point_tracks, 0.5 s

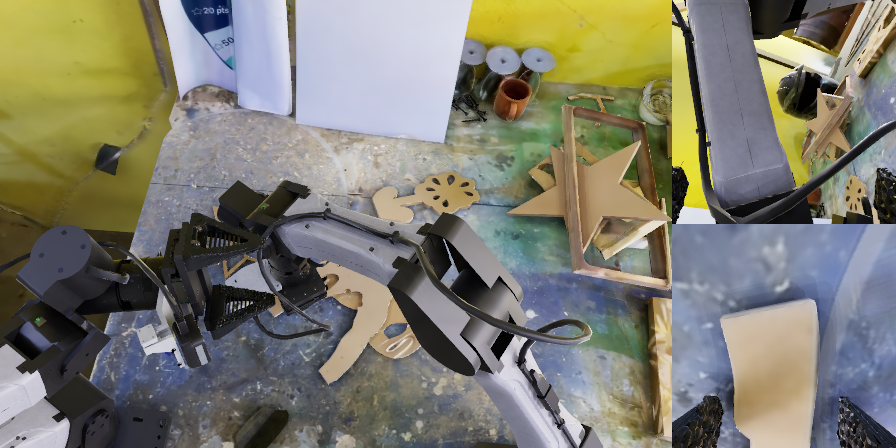R -65 106 873, 0 47 88, -48 -78 41, 58. L -85 55 603, 100 -9 2, 5 73 68, 93. Camera 834, 0 -48 -88
0: (289.2, 259.6, 0.767)
1: (306.0, 311.5, 0.857)
2: (284.1, 270.8, 0.889)
10: (148.9, 283.4, 0.601)
11: (265.7, 306.1, 0.641)
12: (250.6, 236.9, 0.564)

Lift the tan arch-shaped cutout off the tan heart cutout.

0: (289.2, 259.6, 0.767)
1: (297.6, 296.0, 0.869)
2: (292.0, 285.6, 0.877)
10: (149.0, 283.7, 0.601)
11: (265.9, 306.5, 0.642)
12: (250.6, 236.7, 0.564)
